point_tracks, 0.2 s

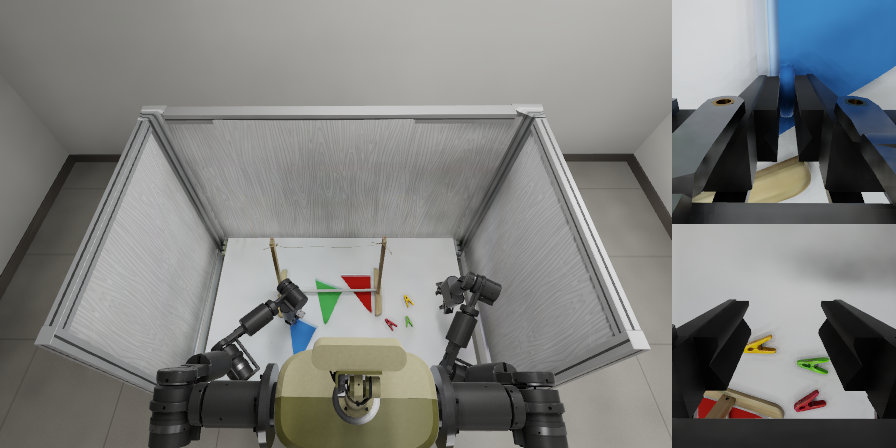R 412 299 1464, 1 37 93, 17 92 -36, 44. L -173 401 1574, 1 55 84, -44 75 -49, 8. Camera 1543, -1 -56 -83
0: (449.1, 294.2, 1.352)
1: (438.6, 292.2, 1.475)
2: (443.0, 308.2, 1.452)
10: (291.8, 308.7, 1.473)
11: (293.3, 321.9, 1.567)
12: (296.6, 316.0, 1.580)

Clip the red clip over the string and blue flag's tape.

0: (440.1, 300.5, 1.373)
1: (430.0, 296.3, 1.497)
2: (431.4, 313.1, 1.476)
10: (291.8, 308.7, 1.473)
11: (293.8, 321.0, 1.569)
12: (296.1, 316.8, 1.578)
